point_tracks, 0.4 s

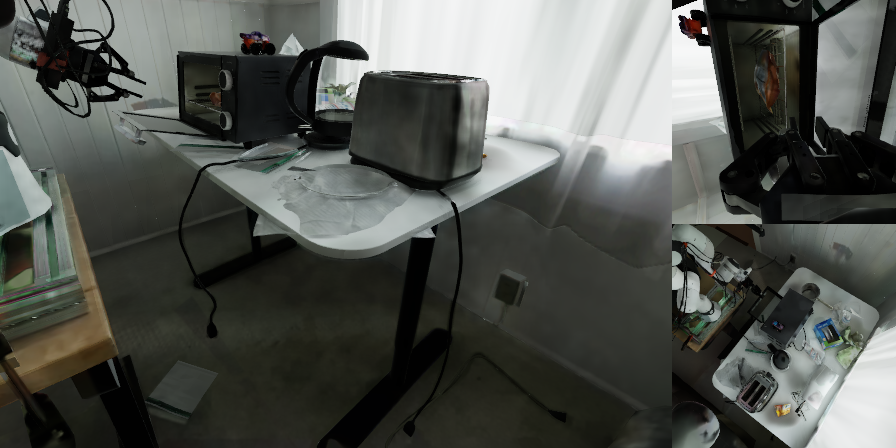R -479 -329 791, 68 13 72, -37 91 18, 29. Camera 236, 2 -87 -49
0: (75.6, 63.6, 0.704)
1: (140.5, 77.8, 0.786)
2: (135.3, 97.6, 0.795)

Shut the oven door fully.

0: (41.7, 62.8, 0.677)
1: (112.3, 82.3, 0.762)
2: (105.2, 102.1, 0.767)
